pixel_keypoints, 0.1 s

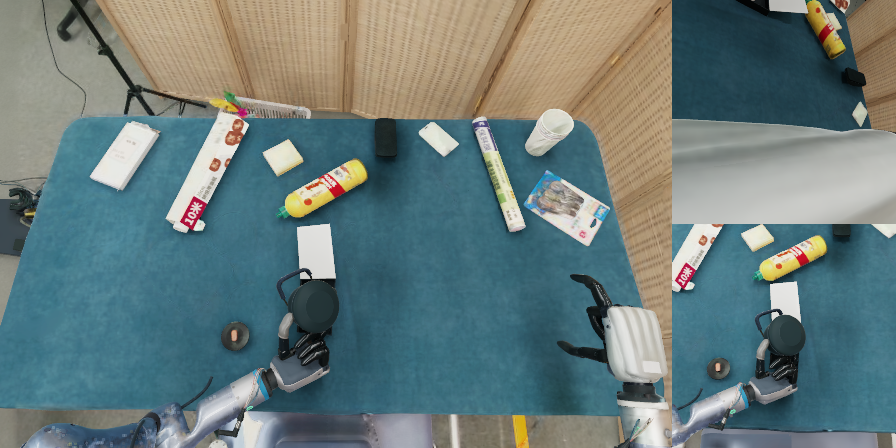R 390 146 647, -60 -19 77, 8 -98 -18, 104, tips -30 70 130, -37 163 128, -35 80 77, -48 80 63, -63 76 56. L -51 181 752, 4 -100 3, 78 5 62, 78, tips 17 84 123, 32 150 133, 34 76 83, 44 79 65, 61 78 58. Camera 861, 0 -37 -93

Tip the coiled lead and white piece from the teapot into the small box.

L478733487490635479465639522t500500500i500501500m500500500
